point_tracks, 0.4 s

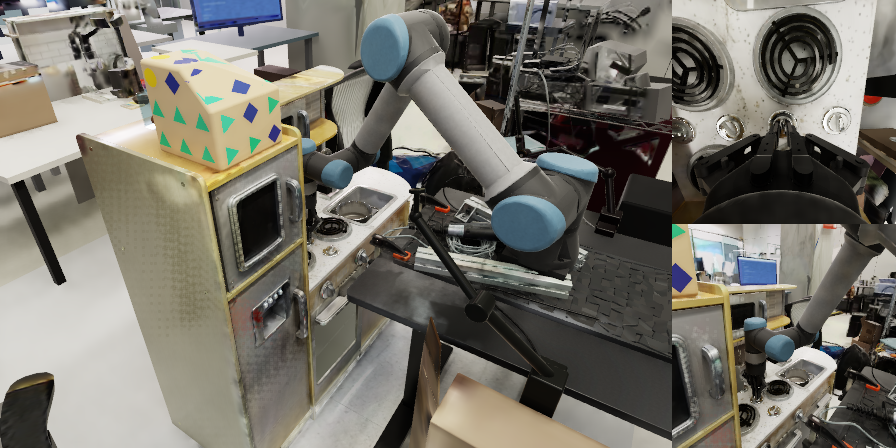R -94 31 1373, 0 84 54, 80 33 -51, 12. Camera 869, 0 -84 -54
0: (304.2, 200.3, 1.309)
1: (301.6, 232.3, 1.381)
2: (309.4, 235.8, 1.365)

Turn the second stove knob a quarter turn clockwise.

0: (304.4, 200.2, 1.309)
1: (302.3, 232.2, 1.383)
2: (309.9, 235.7, 1.366)
